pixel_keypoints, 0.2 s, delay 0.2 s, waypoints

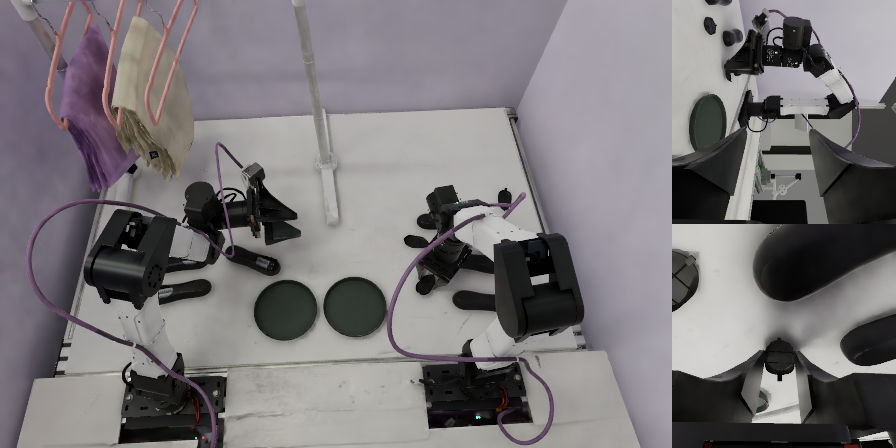R 216 125 1019, 4 46 88, 77 55 -32, 32. L -91 -4 932, 99 -12 5, -2 -51 -86, 69. Camera 967, -1 -50 -86

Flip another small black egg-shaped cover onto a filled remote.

R595527433557526432569547455 L396514490451484488456519494
